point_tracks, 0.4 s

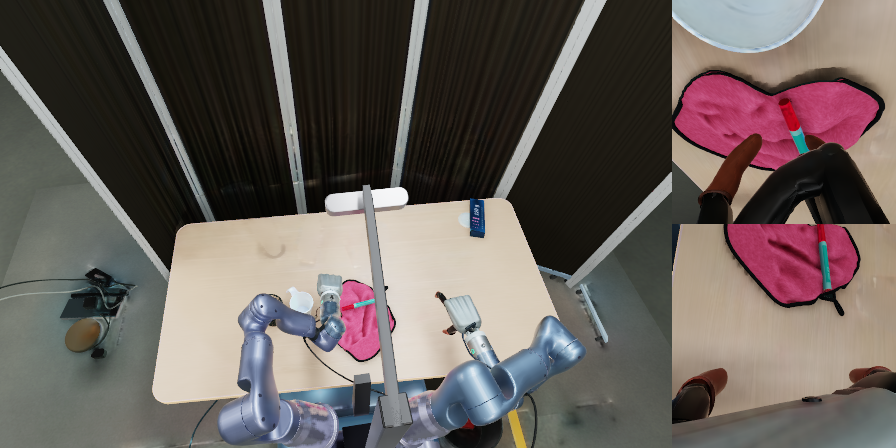R 331 279 1274, -43 29 85, -16 -96 24, 95, tips -9 77 137, -12 158 142, -21 86 87, -36 86 75, -51 88 65. L -4 253 1400, 38 59 71, 7 -79 61, 34, tips 26 90 117, 47 121 137, 39 78 83, 51 81 67, 66 79 55. Camera 1397, -3 -57 -82
0: (470.6, 309.9, 1.172)
1: (447.4, 333.3, 1.260)
2: (438.9, 295.9, 1.288)
3: (-0.009, 0.077, 0.137)
4: (-0.012, 0.158, 0.142)
5: (-0.021, 0.086, 0.087)
6: (-0.036, 0.086, 0.075)
7: (-0.051, 0.088, 0.065)
10: (320.6, 281.4, 1.314)
11: (335.5, 291.5, 1.416)
12: (334.4, 305.9, 1.383)
13: (0.026, 0.090, 0.117)
14: (0.047, 0.121, 0.137)
15: (0.039, 0.078, 0.083)
16: (0.051, 0.081, 0.067)
17: (0.066, 0.079, 0.055)

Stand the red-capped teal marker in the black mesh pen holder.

0: (470.6, 309.8, 1.172)
1: (447.5, 334.0, 1.260)
2: (438.7, 295.1, 1.289)
4: (-0.012, 0.157, 0.142)
10: (327.6, 285.6, 1.333)
11: (343.9, 294.1, 1.434)
12: (345.1, 307.7, 1.400)
